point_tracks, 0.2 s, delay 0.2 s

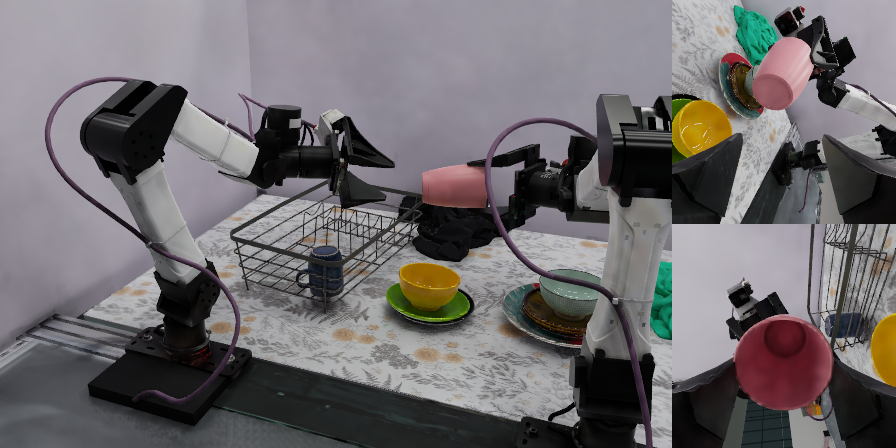R 243 -65 1067, -72 -16 67, 6 95 30, 77. L 81 -79 1068, 99 1 16, 13 -65 -75, 76. Camera 579, 0 -92 -38
0: (542.8, 195.4, 0.986)
1: (477.0, 158.5, 1.052)
2: (476.6, 213.3, 1.081)
10: (313.9, 176.8, 1.048)
11: (388.3, 157.9, 1.031)
12: (378.0, 197.2, 1.104)

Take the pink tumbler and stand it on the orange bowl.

0: (543.9, 186.2, 0.973)
1: (469.6, 179.0, 1.039)
2: (479.9, 206.9, 1.061)
10: (299.4, 171.5, 1.052)
11: (374.2, 185.6, 1.041)
12: (350.3, 213.1, 1.116)
